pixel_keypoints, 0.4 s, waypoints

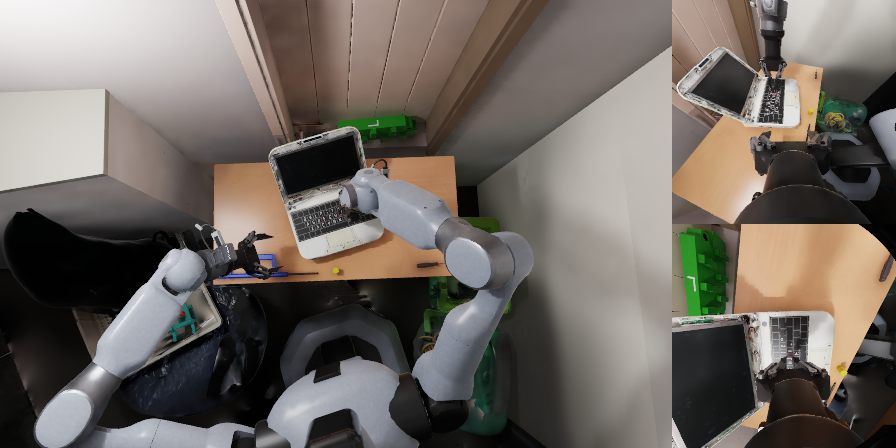R 19 -36 1314, -19 15 97, 30 95 -9, 14. L -164 77 1239, 63 -9 78, 34 92 -17, 87. Camera 1363, 0 -14 -99

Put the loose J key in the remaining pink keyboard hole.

R515471504506478503508487504 L407551500447566501435517500
